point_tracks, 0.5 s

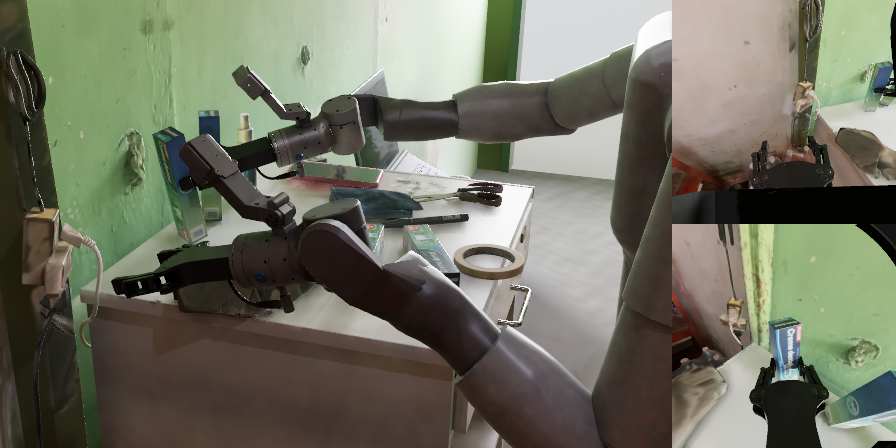R -228 -74 1366, -94 31 -13, -28 -51 81, 39. L -211 52 998, -85 11 52, 46 -34 82, 72. Camera 572, 0 -93 -38
0: (261.1, 151.8, 1.382)
1: (188.4, 184.6, 1.342)
2: (182.7, 166.3, 1.390)
10: (230.7, 261.4, 0.936)
11: (170.4, 256.0, 1.036)
12: (117.7, 287.7, 0.960)

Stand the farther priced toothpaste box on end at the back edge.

0: (257.6, 162.8, 1.395)
1: (181.2, 181.5, 1.354)
2: (178.8, 169.3, 1.396)
